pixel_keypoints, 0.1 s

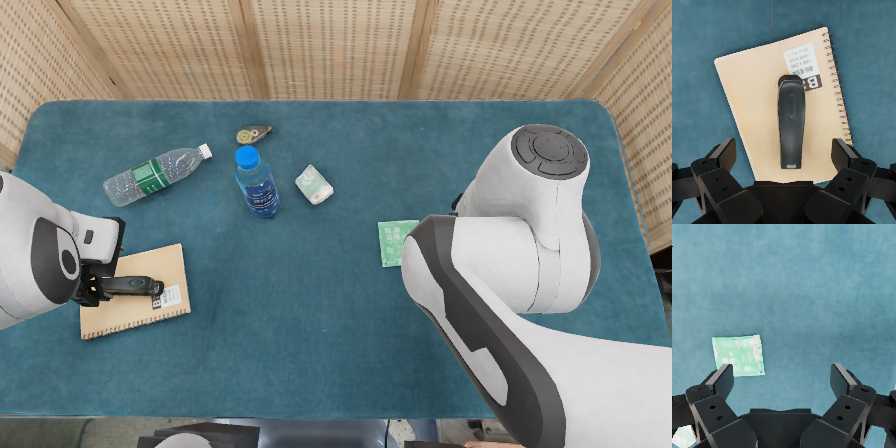R 197 52 705, 0 37 93, 0 93 -37, 85. L -413 88 804, 2 38 93, -2 93 -38, 85. Camera 879, 0 -38 -93

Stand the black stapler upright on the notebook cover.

R643509500617501501624597499 L223532427258614434271522440
